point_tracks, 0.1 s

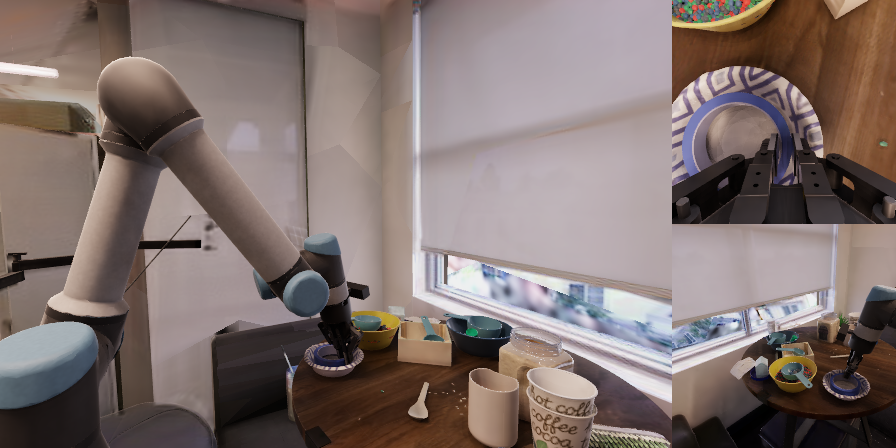R 22 316 792, 19 95 24, 72 3 -69, 12. Camera 414, -1 -100 -6
0: (335.7, 310.9, 0.763)
1: (340.2, 352.9, 0.803)
2: (350.1, 357.1, 0.781)

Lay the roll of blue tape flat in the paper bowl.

0: (335.4, 311.8, 0.762)
1: (337.6, 352.9, 0.808)
2: (352.2, 359.0, 0.775)
